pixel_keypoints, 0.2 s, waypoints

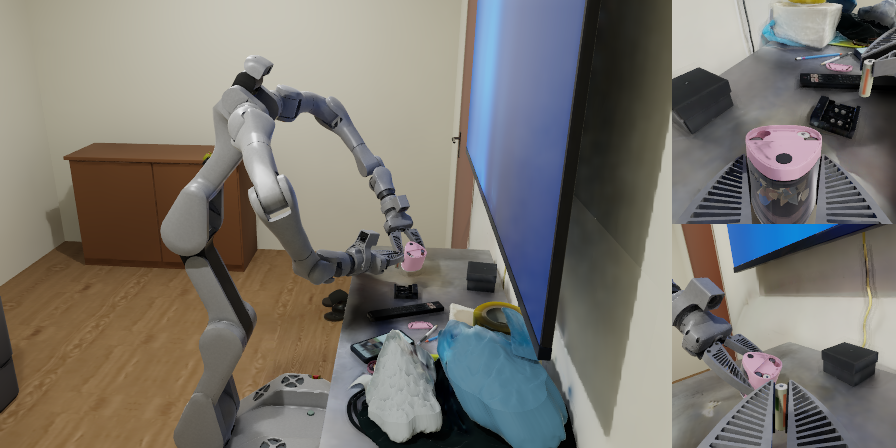R 199 102 1925, 68 -4 73, 70 34 -64, 12. L 266 111 2077, 30 83 -46, -93 15 -34, 75. Base. Camera 887, 0 -94 -34

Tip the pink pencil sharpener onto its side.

R538552500559545499564549502 L557514502565555497584547501 B500500500
